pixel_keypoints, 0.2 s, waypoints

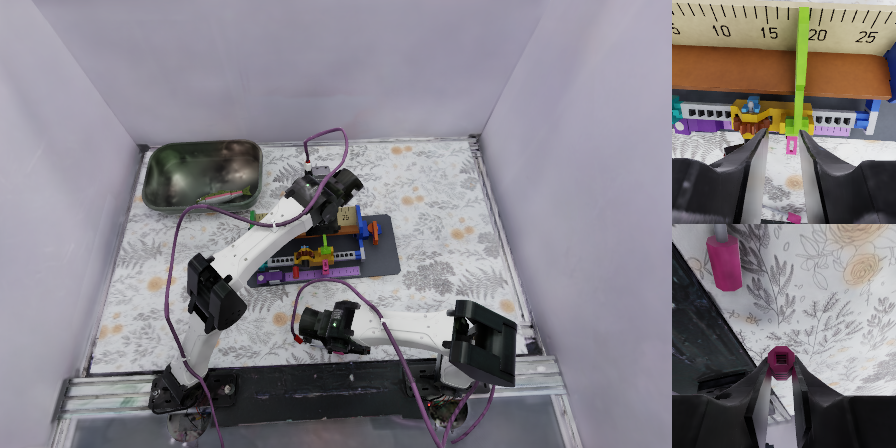R 71 284 889, 9 36 93, 12 -93 35, 18. L -41 11 910, -11 2 99, 99 -10 11, 25. Camera 966, 1 -48 -88

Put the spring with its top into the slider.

R524665500518667512521655501 L481507471492504475471510477
